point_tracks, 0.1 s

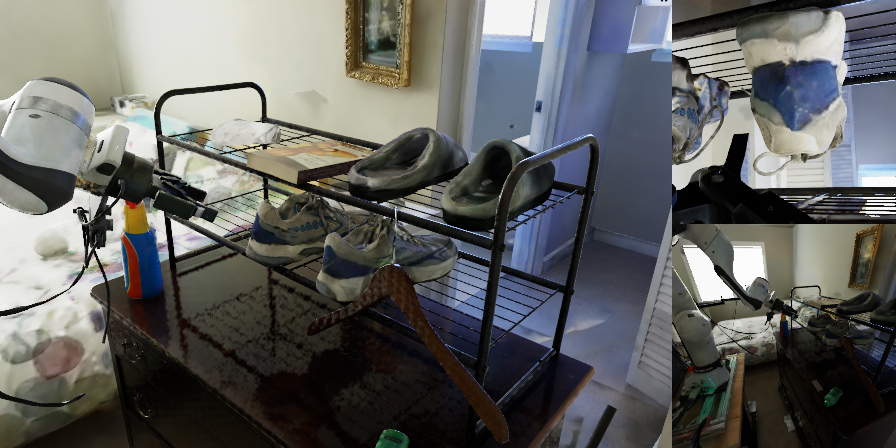R -215 -30 917, 80 32 52, -39 -37 84, 88. Camera 576, 0 -92 -38
0: (142.2, 182.0, 0.855)
1: (217.3, 218.3, 0.871)
2: (204.9, 196.4, 0.962)

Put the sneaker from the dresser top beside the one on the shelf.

0: (137.7, 182.4, 0.845)
1: (213.6, 219.4, 0.858)
2: (202.0, 198.5, 0.951)
